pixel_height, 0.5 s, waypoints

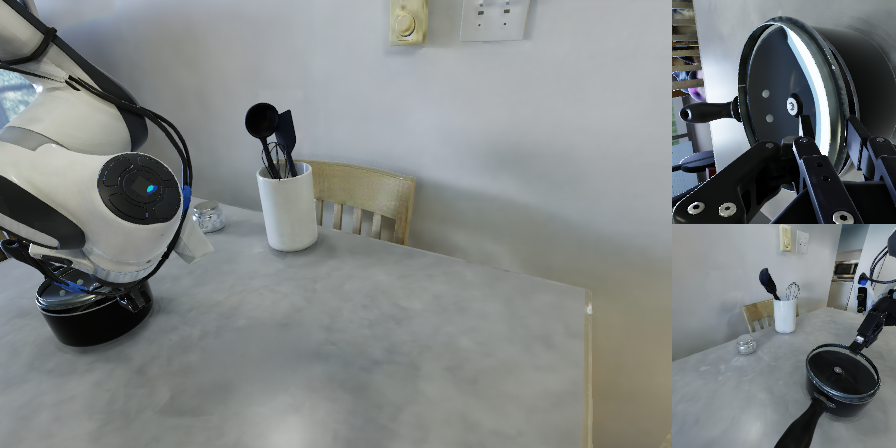R -382 335 481, -58 64 50, 52 76 -38, 28. Camera 443, -3 46 89, 100 6 0

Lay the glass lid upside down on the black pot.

R113287126496499498514
